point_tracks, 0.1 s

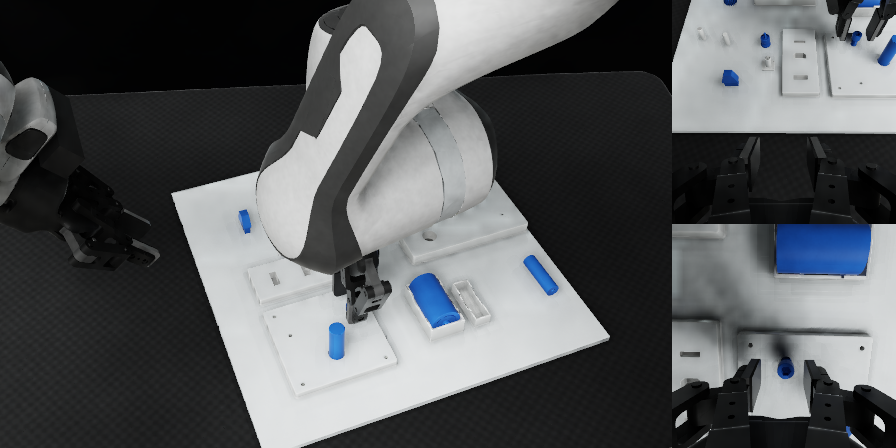R 15 74 836, -2 70 72, 37 67 -64, 32. L -202 15 809, 60 37 71, 36 67 -65, 34. Camera 700, 0 -70 -72
0: (354.2, 213.7, 0.750)
1: (340.9, 277.3, 0.853)
2: (359.7, 313.5, 0.820)
10: (32.3, 191.2, 0.724)
11: (141.2, 257.4, 0.791)
12: (130.4, 220.9, 0.827)

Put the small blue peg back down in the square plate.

0: (355.4, 219.9, 0.752)
1: (343.6, 282.5, 0.855)
2: (362.2, 318.7, 0.821)
10: (32.2, 191.2, 0.723)
11: (141.2, 257.4, 0.791)
12: (130.4, 220.8, 0.826)
